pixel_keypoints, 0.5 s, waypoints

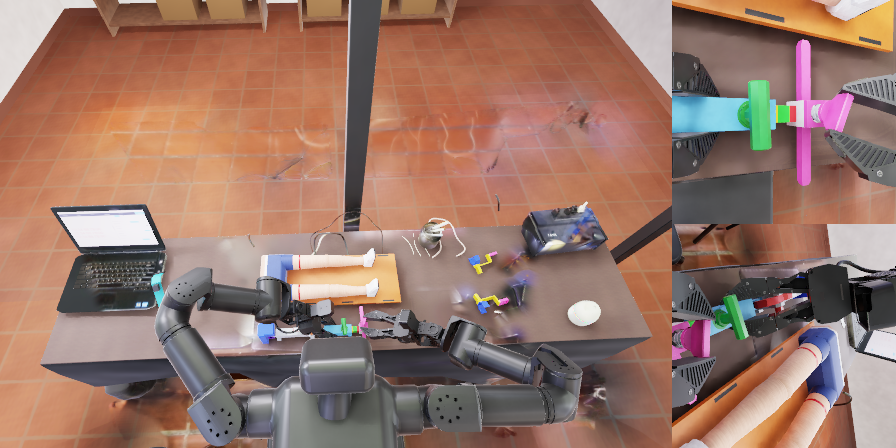R 103 346 1260, -83 5 56, 31 -79 53, 35. L -13 387 1313, 50 44 74, 5 84 -54, 30. Camera 1339, 0 -54 -84

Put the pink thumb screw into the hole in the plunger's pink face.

R562654498528657501531639496 L479647500497667503496651498
